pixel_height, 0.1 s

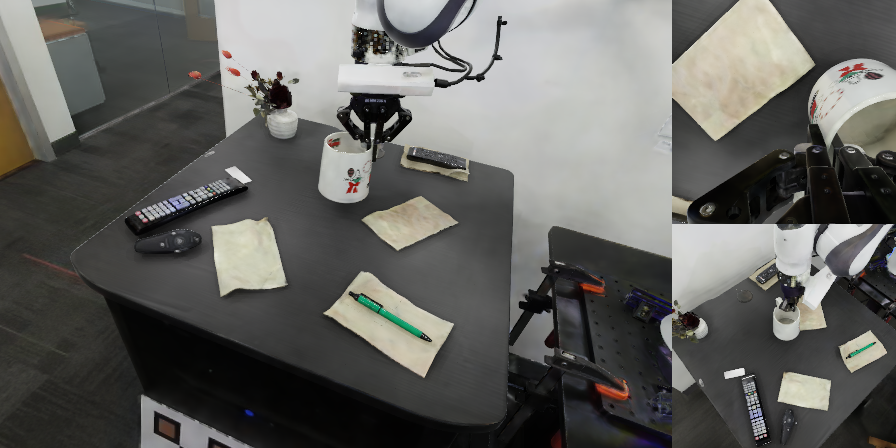R 95 353 641, 7 100 -2, -99 8 7, 7. Camera 481, 5 63 77, 100 -9 0

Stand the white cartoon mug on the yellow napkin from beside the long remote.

R397158139502555503493
